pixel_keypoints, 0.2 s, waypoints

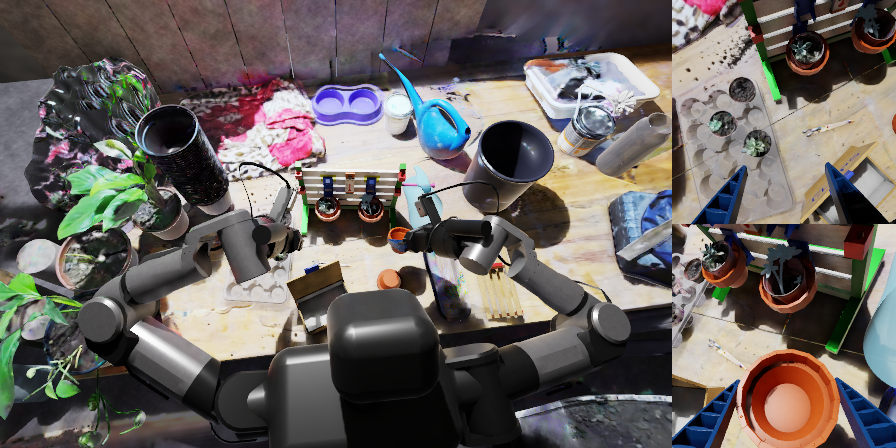R 185 36 1047, -50 -4 87, 83 -29 47, 78. L -123 27 935, 15 -7 99, 95 28 -13, 60. Camera 1137, -2 -39 -92

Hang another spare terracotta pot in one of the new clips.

R592492456554499473570491454 L435524500467524499435508501
